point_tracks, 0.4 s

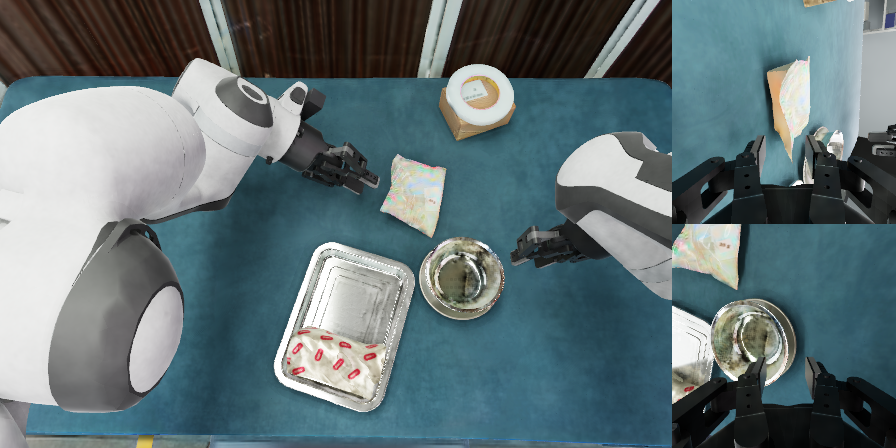R 296 50 745, -33 35 87, 94 12 31, 36. L 44 -72 851, 80 41 45, 55 -16 -82, 37. Camera 831, -1 -37 -93
0: (595.7, 230.2, 0.640)
1: (517.0, 255.6, 0.737)
2: (547.7, 259.2, 0.754)
10: (304.0, 148.9, 0.798)
11: (371.6, 178.1, 0.828)
12: (352.1, 185.9, 0.875)

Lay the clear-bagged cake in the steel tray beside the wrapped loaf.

0: (593.8, 233.5, 0.641)
1: (515.7, 258.6, 0.737)
2: (546.4, 262.2, 0.754)
10: (304.2, 149.1, 0.797)
11: (371.8, 178.4, 0.828)
12: (352.2, 186.2, 0.874)
